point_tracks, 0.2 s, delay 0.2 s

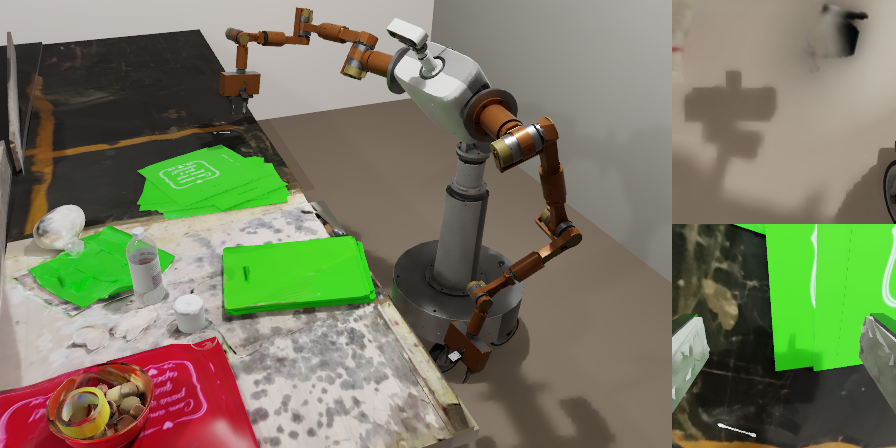R -394 -460 2361, -14 88 46, -79 18 -59, 50. L 402 489 1956, -22 86 46, -50 -51 70, 84. Base. Camera 1129, 0 -83 -56
0: (240.3, 80.6, 2.306)
1: (245.9, 109.4, 2.382)
2: (230.5, 110.6, 2.341)
10: (468.0, 343.0, 1.901)
11: (446.5, 360.0, 1.993)
12: (466.6, 381.2, 1.920)
base: (0.000, 0.000, 0.000)

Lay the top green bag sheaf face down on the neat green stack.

0: (240.3, 80.6, 2.306)
1: (245.6, 109.4, 2.382)
2: (230.6, 110.6, 2.341)
10: (468.1, 343.0, 1.901)
11: (446.7, 360.2, 1.992)
12: (466.5, 381.1, 1.920)
base: (0.015, 0.013, 0.023)
